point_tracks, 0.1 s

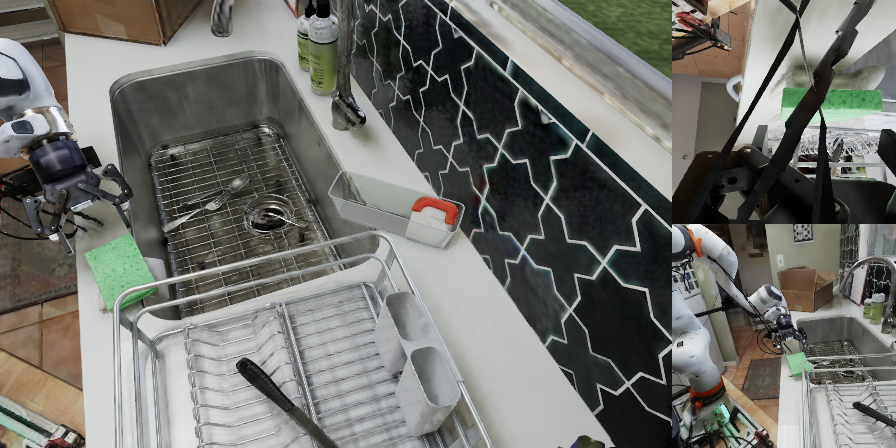R -370 27 777, 48 87 -3, 82 -44 35, 88. Camera 920, 0 -65 -76
0: (65.5, 174.5, 0.781)
1: (66.2, 257.0, 0.758)
2: (134.3, 225.7, 0.796)

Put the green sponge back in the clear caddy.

0: (73.1, 173.8, 0.788)
1: (70.7, 255.8, 0.764)
2: (139.1, 227.1, 0.803)
